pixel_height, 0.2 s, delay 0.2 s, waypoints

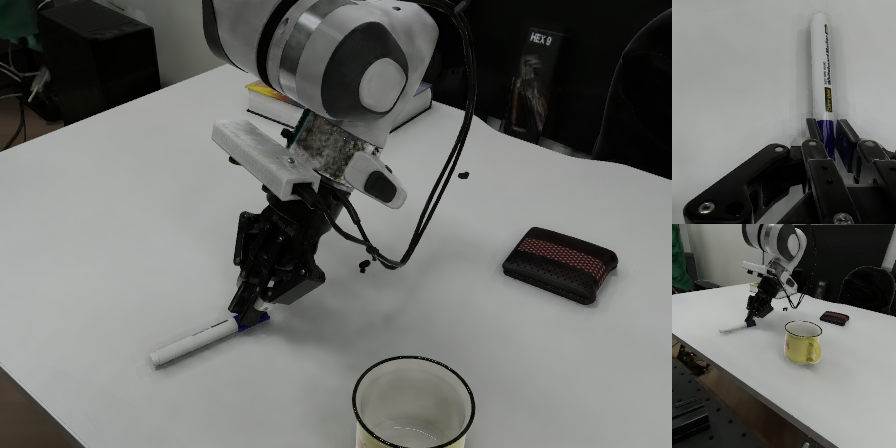R -95 494 554, -48 81 -33, -57 0 82, 15. Camera 516, 0 57 82, 100 0 0

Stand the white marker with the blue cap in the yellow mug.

R245300034500500500486
